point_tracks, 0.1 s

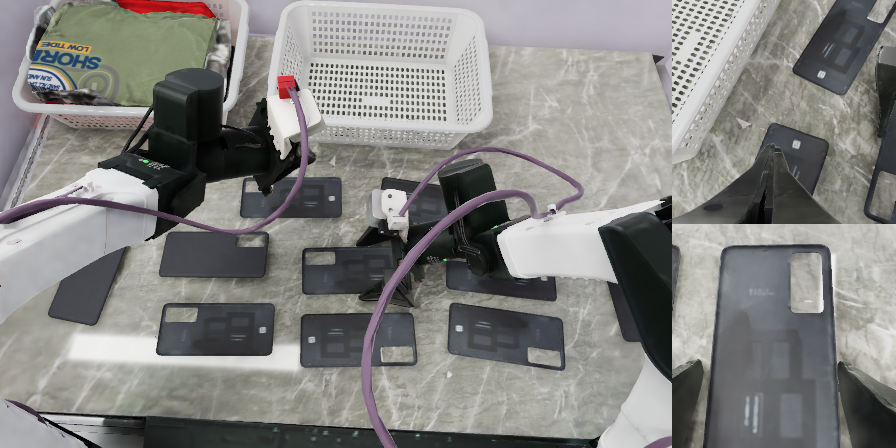R 44 63 735, -92 21 32, -3 -88 48, 85. L -36 -92 665, 82 -20 53, 37 90 -24, 1. Camera 702, 0 -46 -89
0: (446.2, 250.7, 0.696)
1: (367.7, 300.1, 0.710)
2: (363.4, 234.7, 0.760)
10: (224.7, 167.5, 0.602)
11: (312.0, 161.8, 0.663)
12: (306.5, 148.4, 0.668)

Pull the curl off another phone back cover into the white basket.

0: (446.8, 246.6, 0.690)
1: (367.4, 296.0, 0.705)
2: (363.1, 229.0, 0.753)
10: (250.0, 117.1, 0.599)
11: (325.9, 106.4, 0.673)
12: (317.4, 96.1, 0.678)
